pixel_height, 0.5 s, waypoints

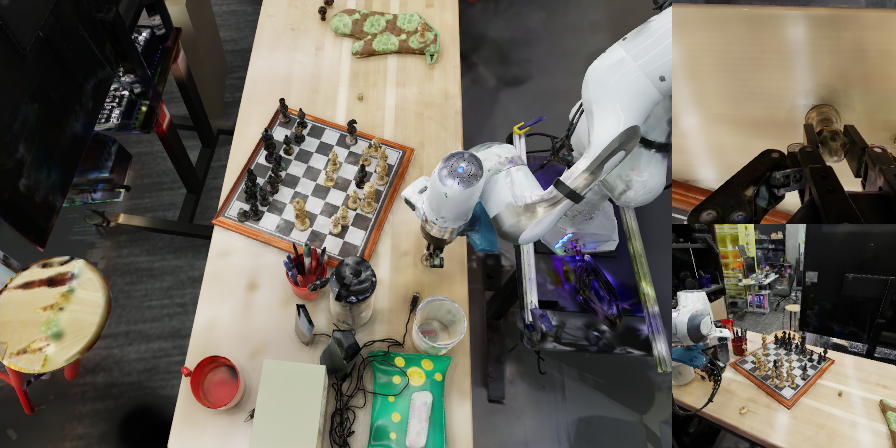R 197 1039 463, 1 100 2, -6 3 -100, 25. Camera 1101, -1 89 46, 100 1 0

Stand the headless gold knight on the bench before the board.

R431257044497502502475
